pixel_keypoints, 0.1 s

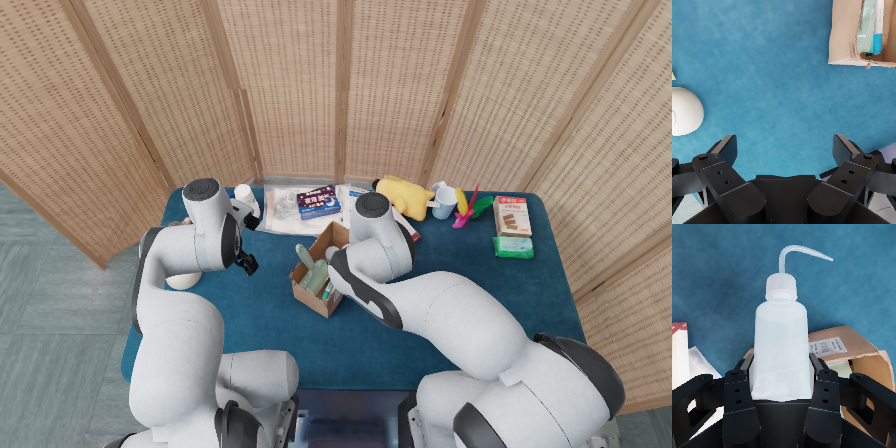R 78 109 1096, 2 45 89, -74 61 -29, 43. L -262 106 1049, -1 53 85, 86 43 -26, 85. Camera 1226, 1 -53 -85

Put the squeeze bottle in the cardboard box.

R523510478518527480512534490 L391526500418575499384546501
